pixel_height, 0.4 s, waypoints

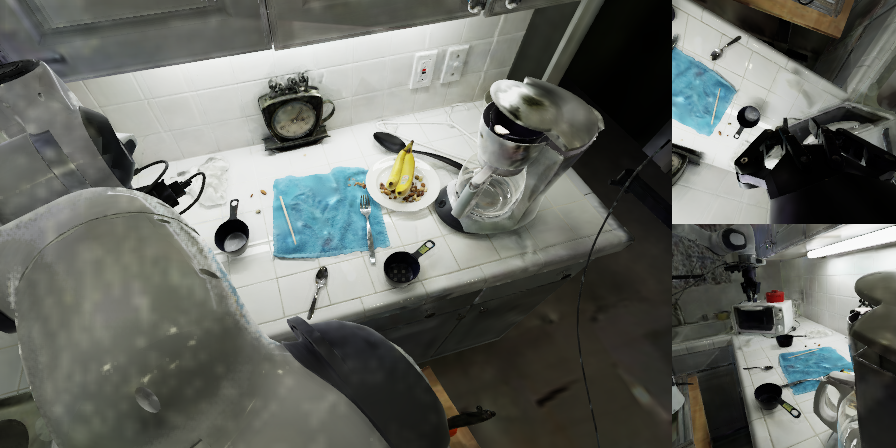R -349 566 339, 2 100 -3, -74 -1 -68, 40. Camera 817, -1 83 56, 100 2 0

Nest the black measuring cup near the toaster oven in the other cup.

R250250191502562500501
